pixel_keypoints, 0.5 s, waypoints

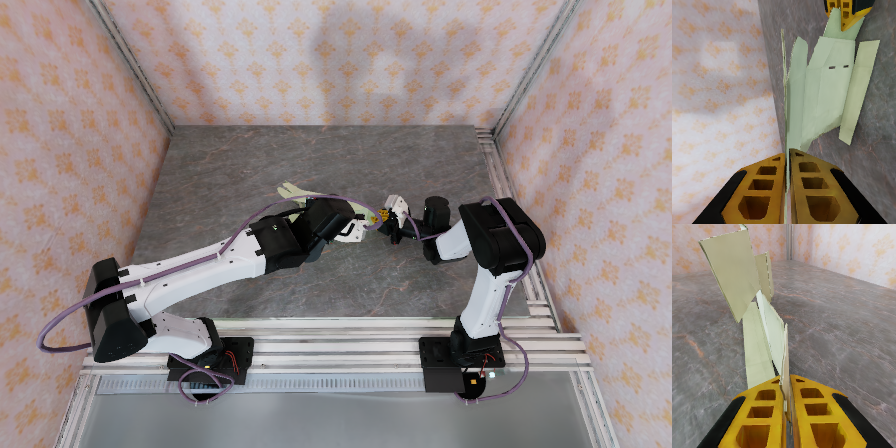R 112 -16 921, -85 -25 46, 46 -78 42, 1. L -20 -41 726, 18 -44 88, -13 88 46, 1. Camera 851, 0 -49 -87

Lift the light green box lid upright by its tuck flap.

R579508500538494502539490498 L479508498491476496492468500
